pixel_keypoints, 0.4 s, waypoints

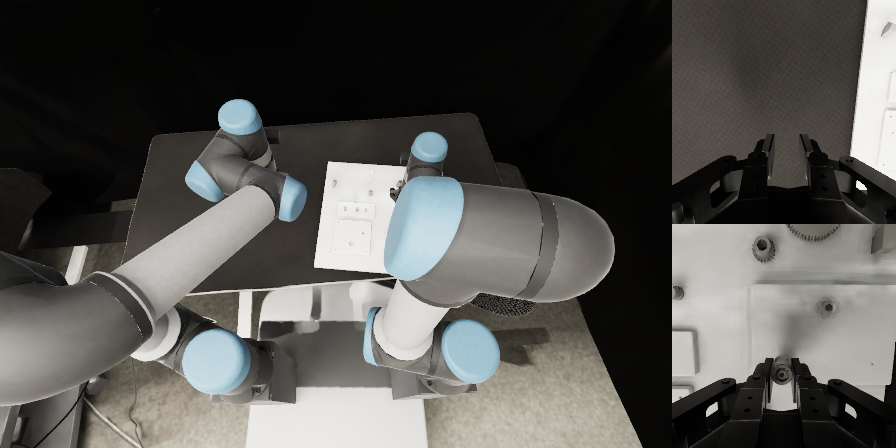R 215 -53 1027, 3 41 91, 99 8 -6, 15. L -179 -91 925, 2 40 92, 100 4 -4, 23. Camera 949, -2 -47 -88

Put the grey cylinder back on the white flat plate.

R580443504568473503575475504 L423412500439450500427449500
